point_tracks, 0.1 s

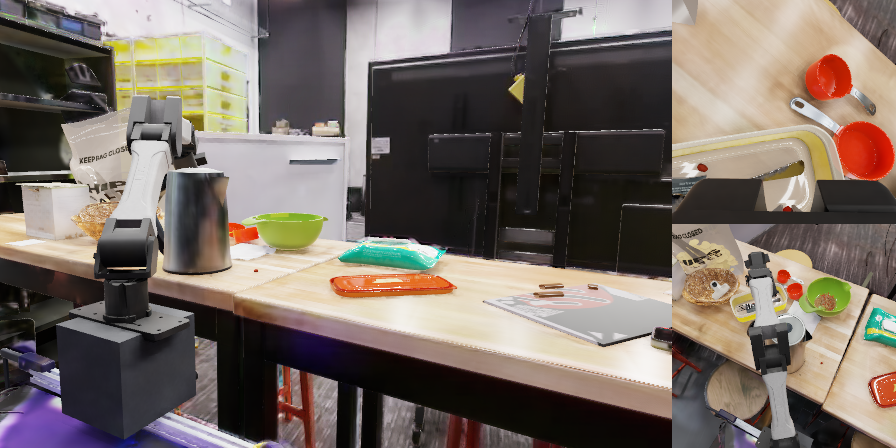R -367 -14 1270, 10 72 68, 96 -24 11, 6. Camera 252, 2 -99 -14
0: (189.7, 185.2, 1.188)
1: (198.8, 220.2, 1.268)
2: (208.3, 218.0, 1.271)

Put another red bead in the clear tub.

0: (191.4, 198.1, 1.201)
1: (201.4, 232.0, 1.281)
2: (209.7, 229.8, 1.284)
